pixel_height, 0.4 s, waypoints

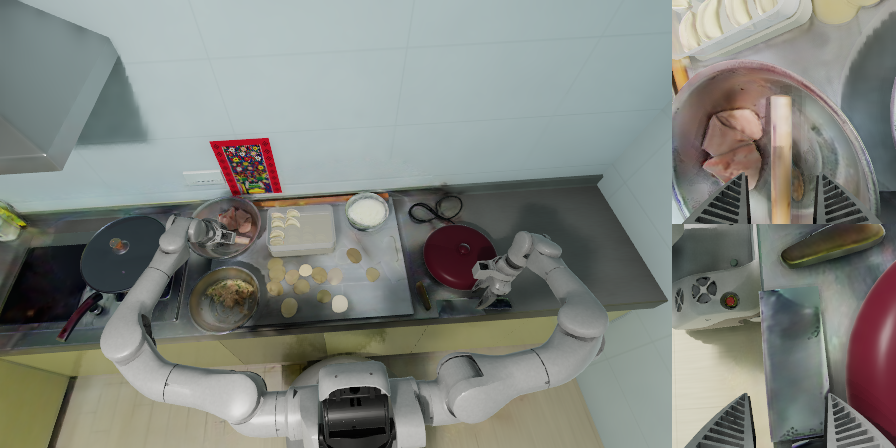R 491 1239 487, -20 97 -12, 3 13 99, 57. L -453 1130 699, -3 89 46, -20 45 -87, 51. Camera 1330, -2 83 55, 100 2 0

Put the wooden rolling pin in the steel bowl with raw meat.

R477299091500500500501 L222236203500500500502
